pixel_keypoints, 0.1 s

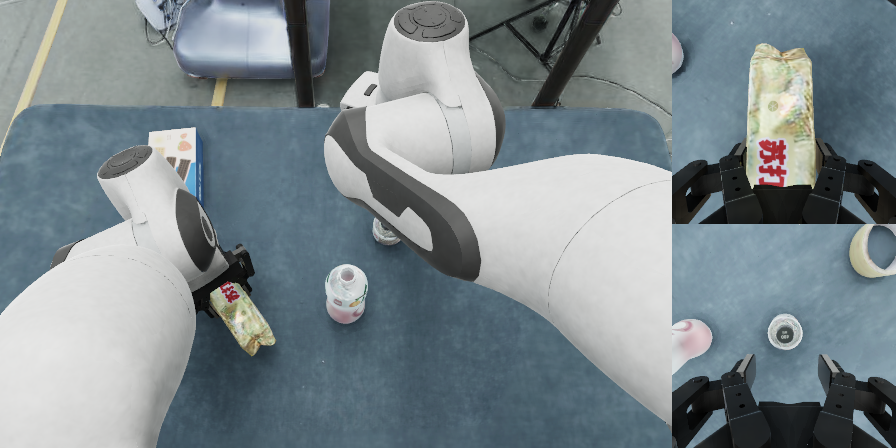R 95 -67 762, 1 40 92, 55 -77 33, 55. L -183 129 812, 21 62 75, -80 55 -23, 54. Camera 867, -1 -40 -92

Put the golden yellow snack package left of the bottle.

R568376497546467496572412498 L364555499377631500411597498
